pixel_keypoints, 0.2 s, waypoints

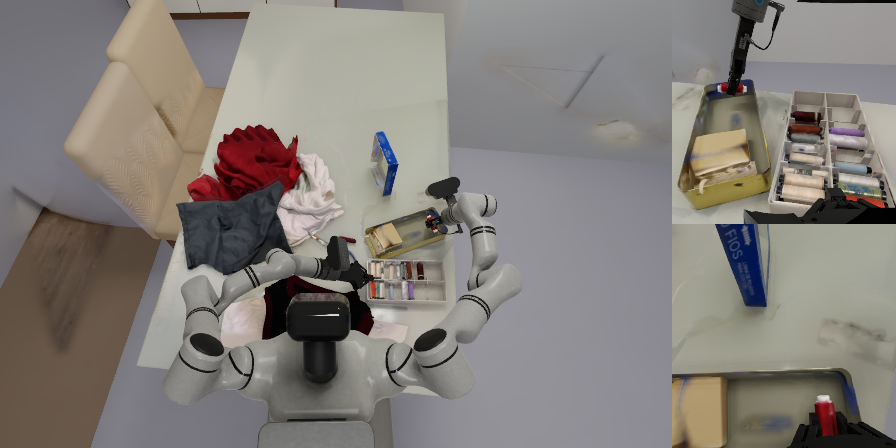R 323 -3 1330, -12 13 98, 94 -31 16, 20. L 106 168 1244, 79 21 58, 11 87 -47, 0. Camera 1221, 0 -47 -88

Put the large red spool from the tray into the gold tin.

R609491506592500506598497504 L504572501533586501532577501
